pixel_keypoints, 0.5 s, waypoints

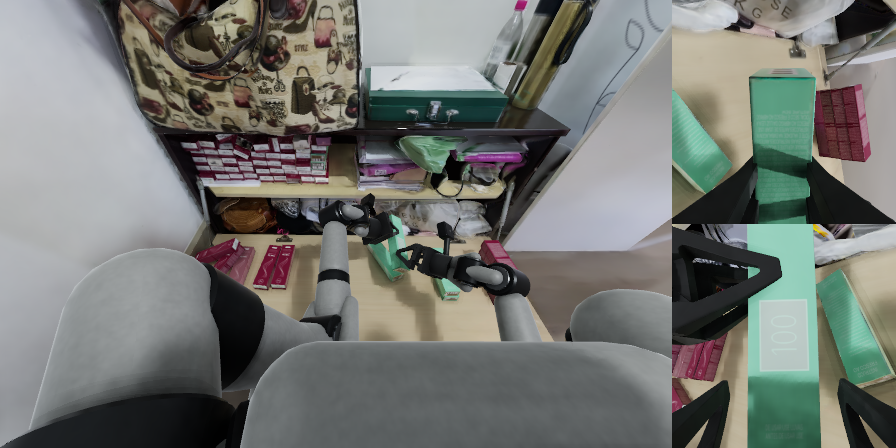R 204 92 668, -56 -10 82, 76 33 56, 69. L 176 27 722, 76 16 63, 63 -41 -66, 24. Base. Camera 718, 0 -70 -72

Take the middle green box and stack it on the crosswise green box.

R601561535553539527573552532 L529506503560511507551518498 B500500500
